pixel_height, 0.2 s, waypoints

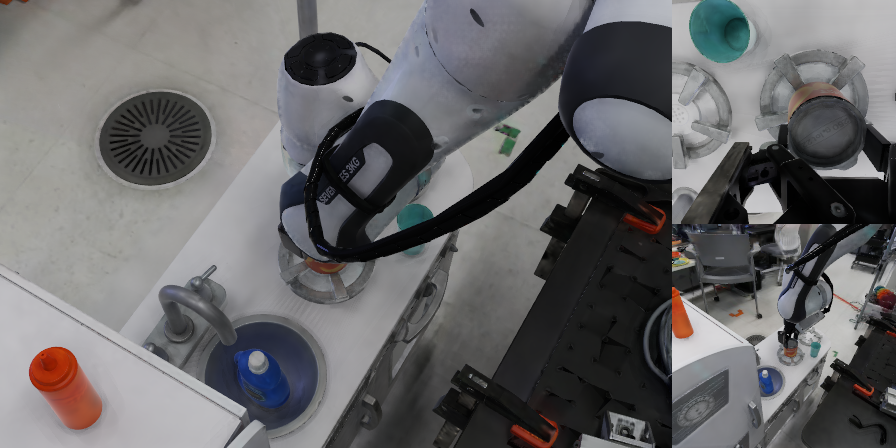R -14 1015 541, 0 100 0, -56 0 -83, 65. Camera 1103, 0 88 47, 100 0 0

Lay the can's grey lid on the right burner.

R328222112499500499460
